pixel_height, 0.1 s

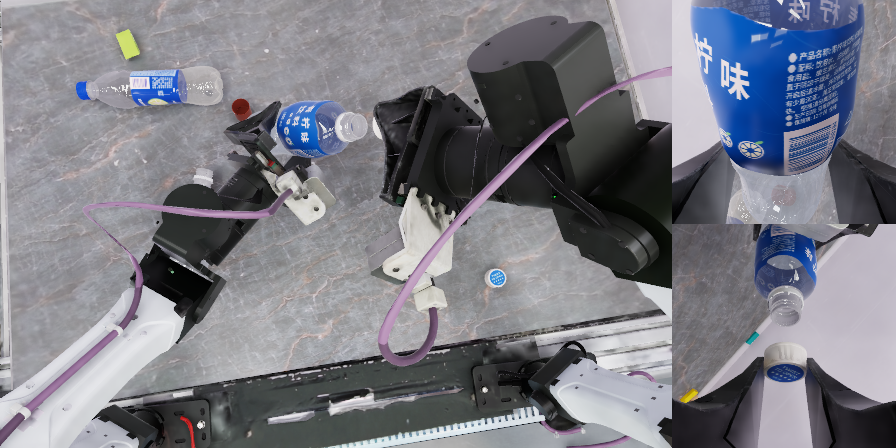R 64 416 171, -61 75 27, -72 -66 21, 29. L -45 552 222, 61 10 78, 56 65 -52, 62. Camera 741, 2 98 18, 100 -2 0

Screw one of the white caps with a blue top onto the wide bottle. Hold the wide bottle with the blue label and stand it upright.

R391128322498500500471 L291128192500499499459
